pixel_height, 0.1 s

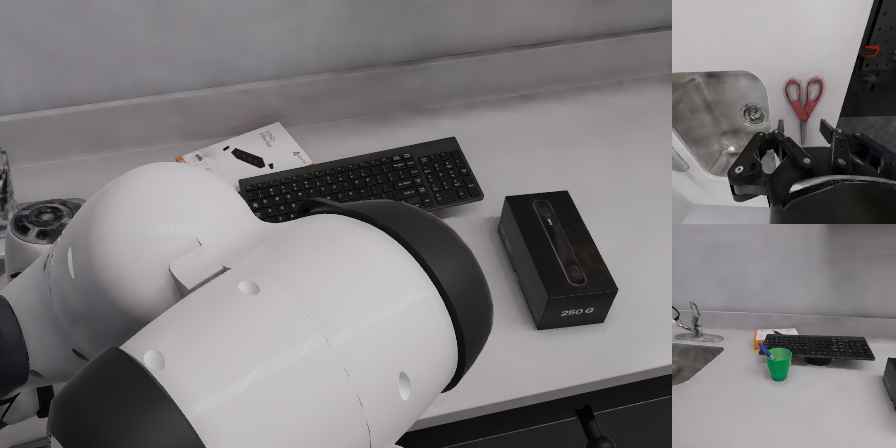R -319 825 466, -19 98 0, 21 4 -98, 62. Camera 874, 1 72 69, 100 -1 0

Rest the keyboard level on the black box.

R092377077508524497501
